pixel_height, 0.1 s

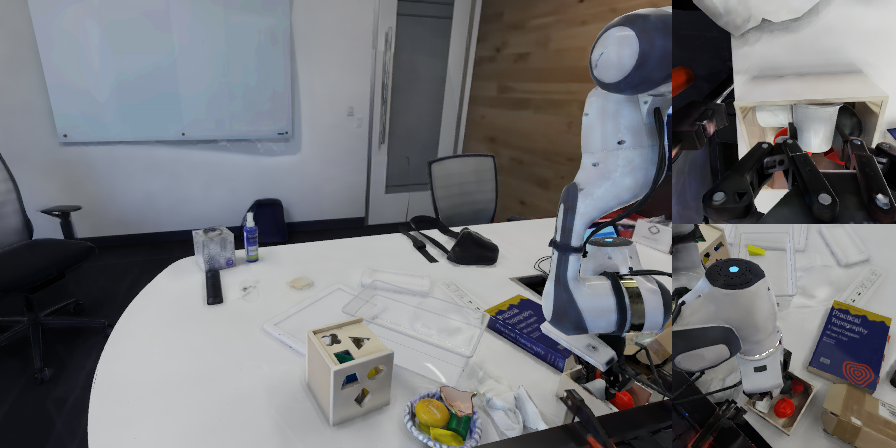R 577 599 650, 21 98 0, -31 7 95, 39. Camera 661, 1 35 94, 100 -3 0

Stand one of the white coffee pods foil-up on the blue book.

R602374096500500500461
